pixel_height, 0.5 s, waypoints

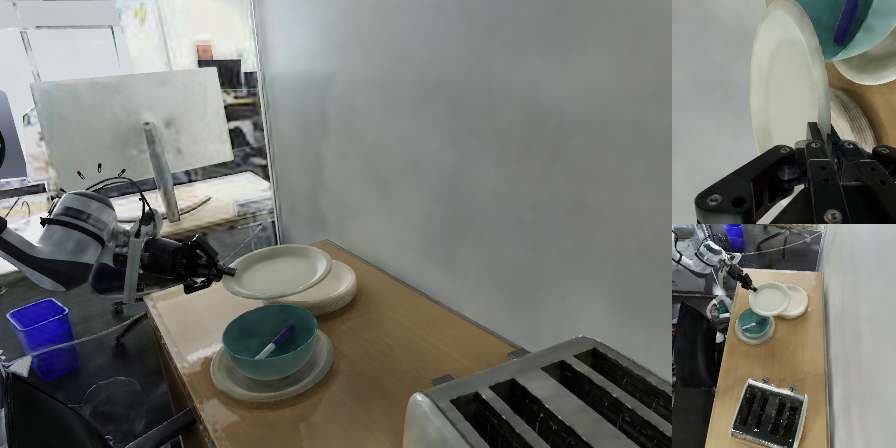R -245 399 781, 95 32 -3, -32 95 0, 7. Camera 525, -2 36 93, 100 6 0

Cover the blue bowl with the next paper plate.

R218295129500500499493
